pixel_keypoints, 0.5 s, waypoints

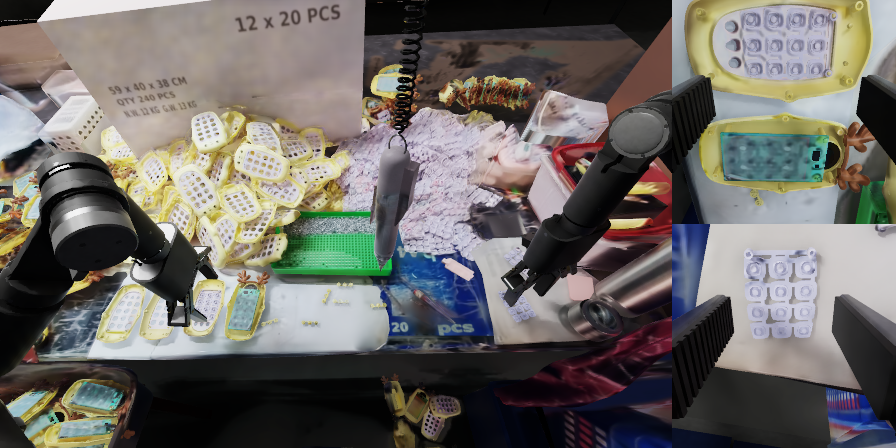R 346 129 568, 8 67 74, 96 -26 13, 54. L -240 138 580, 2 54 84, 4 -84 53, 73. Camera 597, -4 -57 -82

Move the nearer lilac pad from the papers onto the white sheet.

R716546500669614499706595501 L347566486398582474352631504
